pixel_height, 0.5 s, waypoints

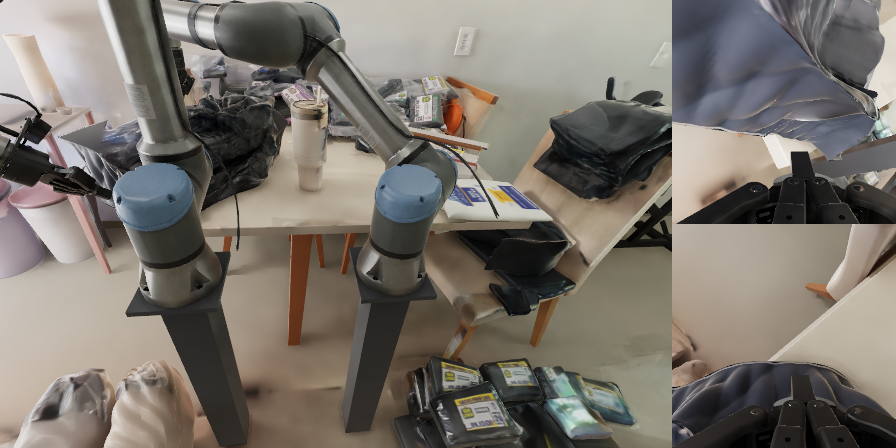R -501 317 1055, -5 100 3, 55 0 83, 0. L -512 397 614, 63 67 39, 77 -52 -36, 0. Camera 497, 3 59 80, 100 -6 0

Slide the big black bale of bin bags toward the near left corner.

R180106178500500500501 L107194100500500500501
